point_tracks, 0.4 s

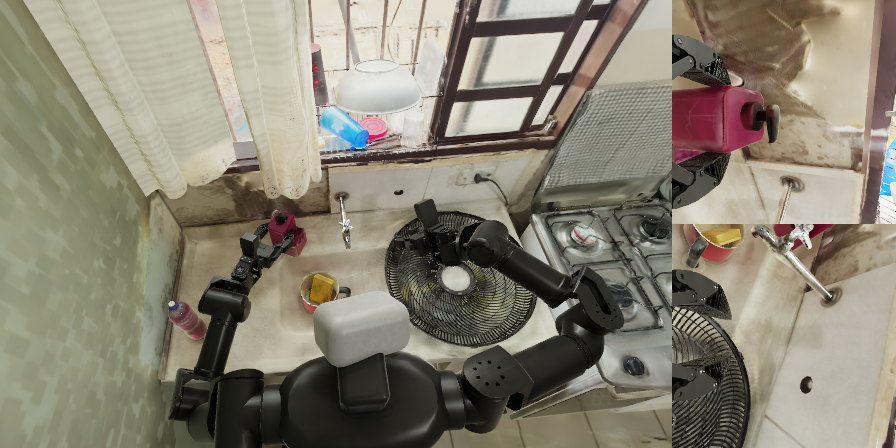R 211 35 1206, -31 -11 94, 88 -40 25, 42. L -184 9 1293, 38 -63 67, 92 31 -23, 69. Camera 1213, -2 -56 -83
0: (422.5, 240.7, 1.093)
1: (394.4, 239.1, 1.198)
2: (410.7, 231.2, 1.213)
10: (264.1, 250.8, 1.212)
11: (293.7, 230.8, 1.282)
12: (270.4, 222.8, 1.303)

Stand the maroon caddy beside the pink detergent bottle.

0: (422.5, 240.7, 1.092)
1: (394.3, 239.1, 1.198)
2: (410.8, 231.1, 1.213)
10: (259.1, 263.5, 1.191)
11: (283.6, 240.0, 1.269)
12: (267.1, 235.4, 1.280)
